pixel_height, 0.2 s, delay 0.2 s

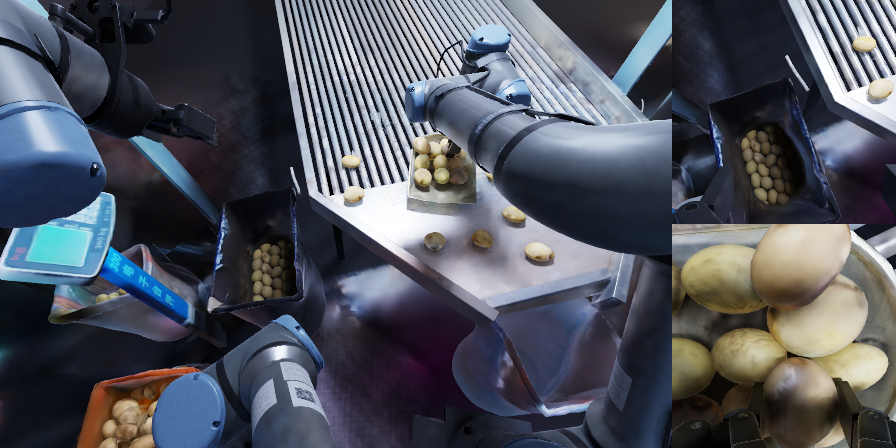R 279 686 618, 0 100 0, 24 0 97, 45. L -253 337 350, 10 89 45, 99 -2 -17, 87. Camera 755, -6 87 49, 100 7 0

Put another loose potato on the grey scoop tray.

R452146080500500500521
